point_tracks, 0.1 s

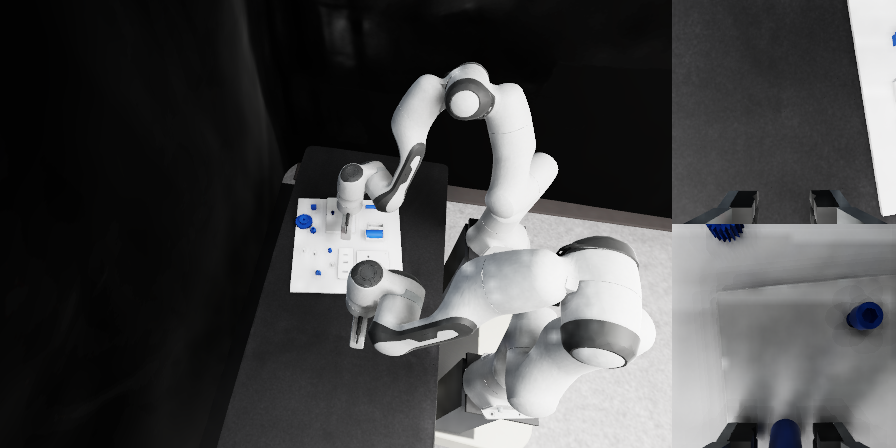R 44 -6 1489, -2 53 85, 12 -84 53, 29. L 69 256 1132, 0 52 85, 18 -84 52, 27. Camera 1298, 0 -53 -85
0: (349.6, 203.5, 1.388)
1: (347.4, 228.1, 1.476)
2: (348.8, 216.9, 1.502)
10: (363.3, 300.6, 1.030)
11: (362.2, 308.5, 1.144)
12: (359.7, 324.7, 1.120)

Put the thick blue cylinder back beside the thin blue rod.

0: (350.2, 200.9, 1.373)
1: (347.5, 225.8, 1.462)
2: (349.1, 213.9, 1.488)
10: (363.2, 300.7, 1.030)
11: (362.2, 308.5, 1.145)
12: (359.6, 324.7, 1.120)
